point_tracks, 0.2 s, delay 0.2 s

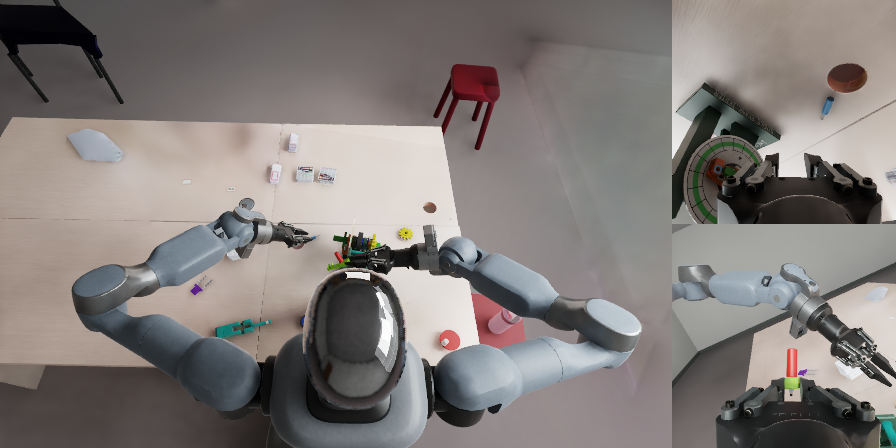R 35 104 1081, -98 8 20, 12 -57 82, 16. L -92 42 1289, 63 9 77, -56 -64 53, 28. Camera 1247, 1 -52 -85
0: (391.9, 258.7, 1.057)
1: (348.1, 265.6, 1.066)
2: (349.2, 257.4, 1.096)
10: (281.6, 234.0, 1.196)
11: (304.5, 231.9, 1.301)
12: (312.0, 241.4, 1.276)

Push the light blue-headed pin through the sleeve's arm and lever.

0: (392.0, 258.6, 1.057)
1: (348.3, 263.7, 1.073)
2: (349.0, 259.1, 1.089)
10: (279.7, 233.7, 1.246)
11: (301.9, 231.3, 1.351)
12: (308.6, 241.6, 1.327)
